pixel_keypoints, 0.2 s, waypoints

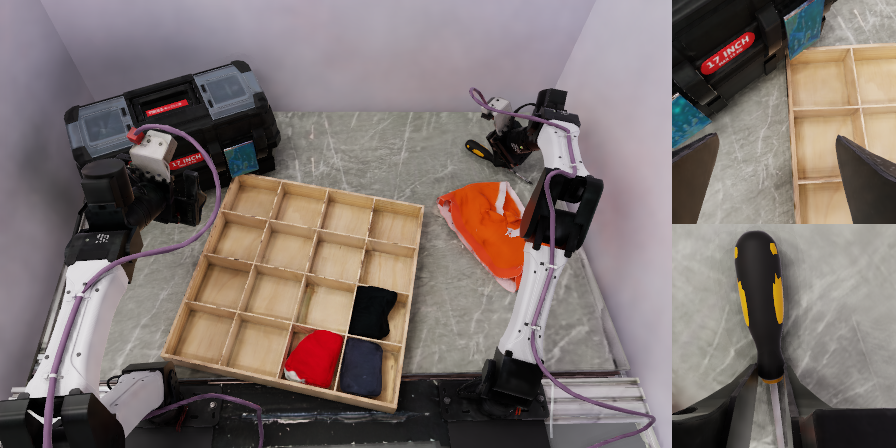R 405 -163 1189, -35 -1 94, 69 -68 25, 21. L -289 -61 879, 23 -53 82, 96 24 -12, 89. Camera 949, 2 -52 -85

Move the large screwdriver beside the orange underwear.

R694400509657414509661406505 L307502500
